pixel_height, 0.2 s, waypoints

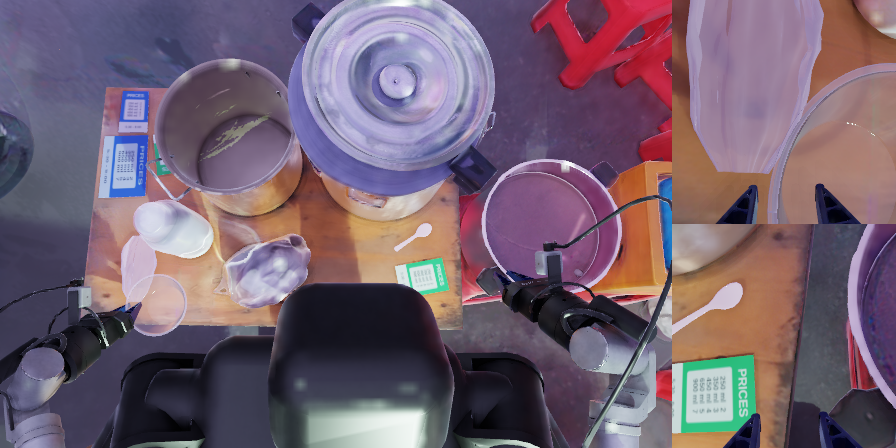R 354 989 74, -31 78 55, 95 28 14, 31. L -470 1096 9, 23 81 53, 95 -32 8, 31. Camera 1151, 0 98 18, 100 0 0

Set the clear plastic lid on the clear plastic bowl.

R504274162500500500501 L133305054500500500501
